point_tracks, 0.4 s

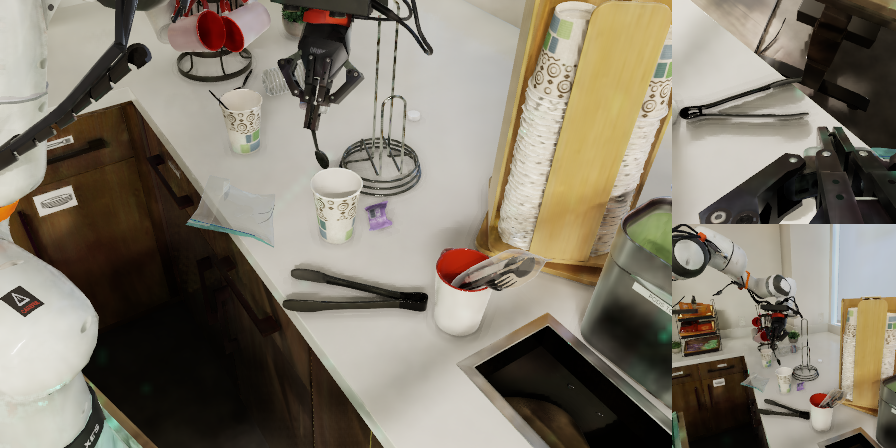R -35 -152 939, -17 97 17, -96 -21 21, 7. Camera 768, 0 -75 -66
0: (326.0, 38.8, 0.919)
1: (321.0, 122.9, 0.936)
2: (303.6, 119.8, 0.942)

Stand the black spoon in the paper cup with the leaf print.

0: (340.5, 46.9, 0.930)
1: (334.1, 129.6, 0.946)
2: (321.2, 127.5, 0.950)
